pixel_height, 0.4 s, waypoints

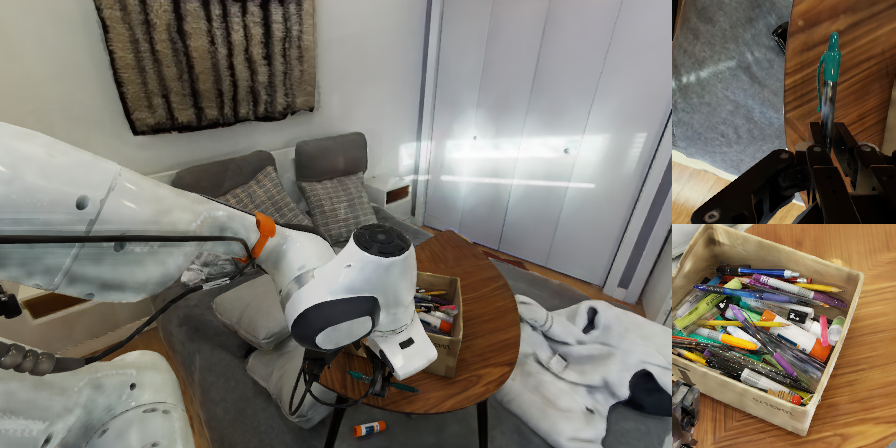R 76 534 415, 7 98 19, 31 -21 93, 9. Camera 581, -1 45 89, 100 2 0

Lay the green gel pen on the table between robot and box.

R388388014502501500491
